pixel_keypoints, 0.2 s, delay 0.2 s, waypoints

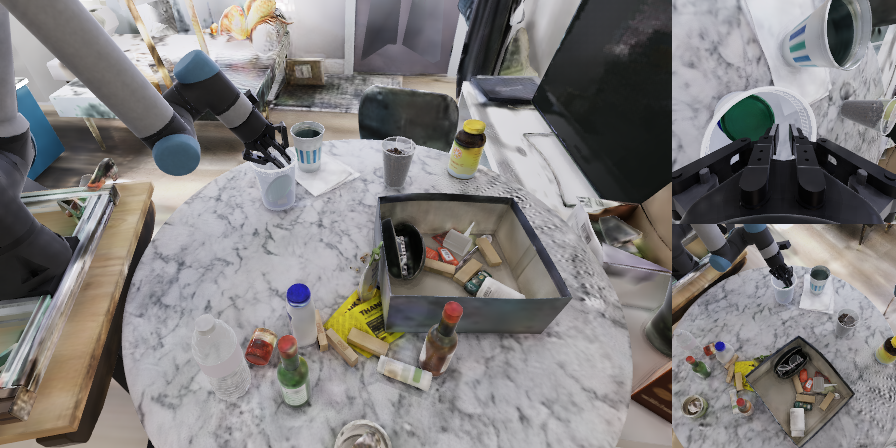R -135 -160 890, 49 50 71, 81 -56 -16, 15. Camera 623, 0 -72 -69

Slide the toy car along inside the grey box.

R413331463439392467453377465
